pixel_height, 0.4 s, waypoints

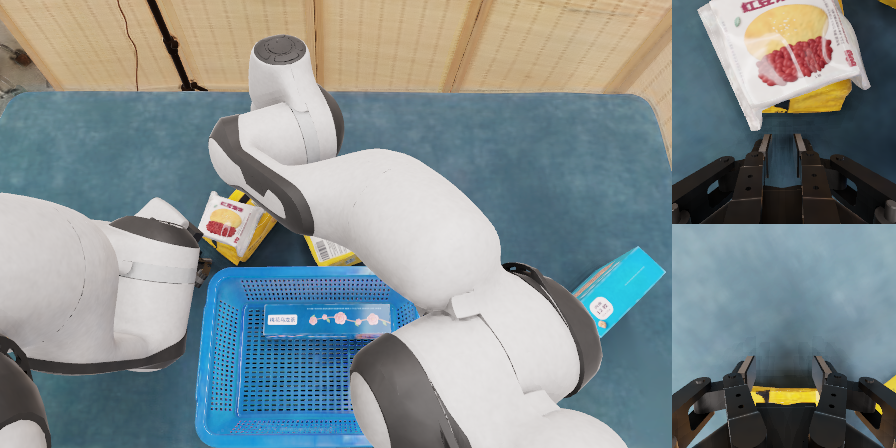R -106 825 431, -10 99 -7, 85 5 -52, 51. L -246 829 270, 24 93 28, 78 -1 -63, 20. Camera 860, 0 93 38, 100 0 0

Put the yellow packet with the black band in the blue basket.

R274186028500500500500 L207250025501500500499
